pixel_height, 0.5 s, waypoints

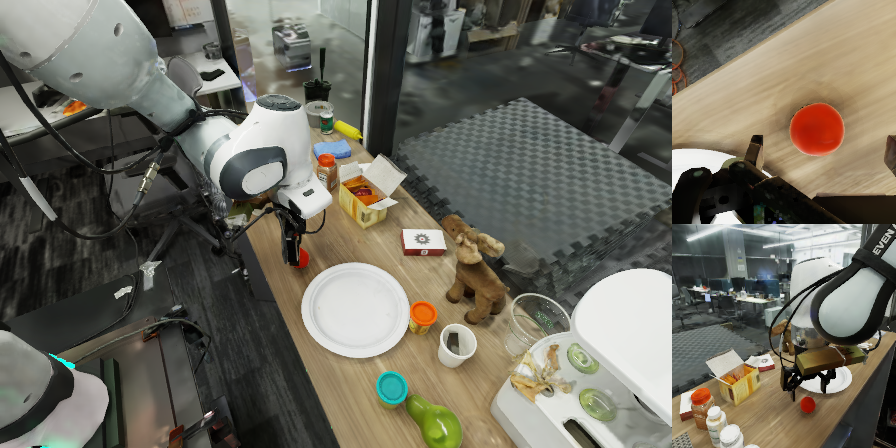R -85 589 492, -1 100 -1, 6 1 100, 82. Camera 644, 0 72 69, 100 0 0

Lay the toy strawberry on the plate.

R299258022501500499501
